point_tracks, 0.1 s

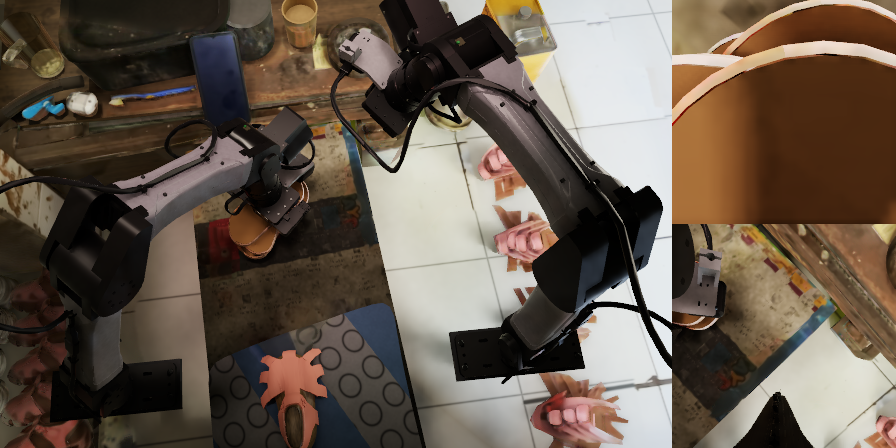R 55 -168 799, -38 8 92, 55 -78 30, 0. L -116 -26 967, 1 31 95, 79 58 -20, 94. Camera 933, -2 -31 -95
0: (415.2, 84.4, 0.689)
1: (369.4, 114.8, 0.796)
2: (376.7, 105.1, 0.802)
10: (261.4, 184.1, 0.853)
11: (295.7, 228.3, 0.955)
12: (247.0, 191.3, 0.978)

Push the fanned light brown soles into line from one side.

0: (415.2, 84.3, 0.689)
1: (369.4, 114.7, 0.796)
2: (376.6, 105.0, 0.802)
10: (267.8, 178.5, 0.863)
11: (305.8, 217.3, 0.968)
12: (257.5, 181.1, 0.991)
